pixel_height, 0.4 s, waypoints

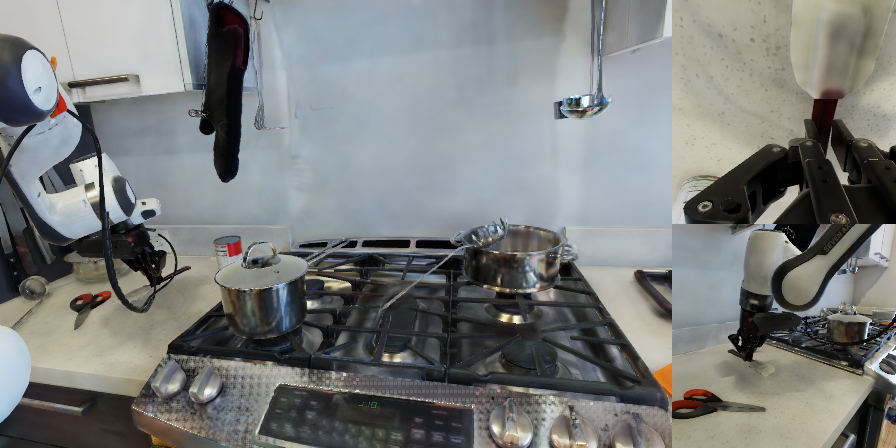R -493 375 1005, 12 94 31, -94 1 33, 17. Camera 428, -2 26 97, 100 8 0

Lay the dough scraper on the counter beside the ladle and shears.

R143289049503501500483
